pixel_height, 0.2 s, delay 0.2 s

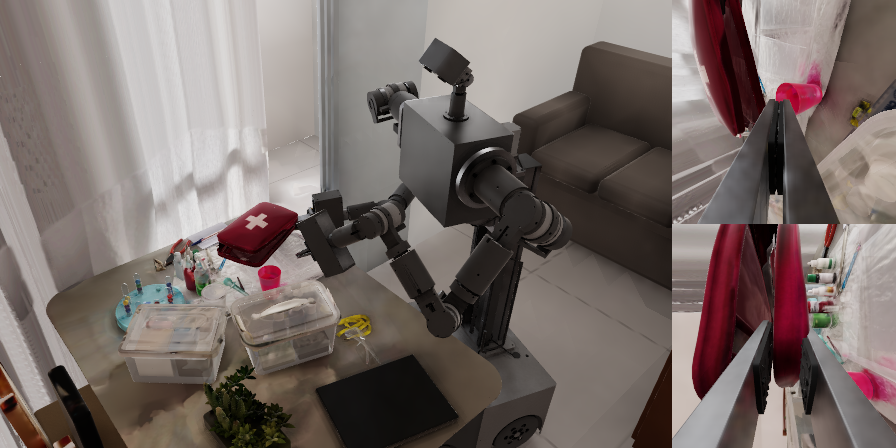R -136 974 1421, -97 6 -25, 6 100 1, 14. L -90 929 1221, -55 65 52, 48 76 -45, 0. Camera 1120, 0 56 83, 100 0 0

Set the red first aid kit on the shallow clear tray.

R291226111502534493486 L293242167503501502500
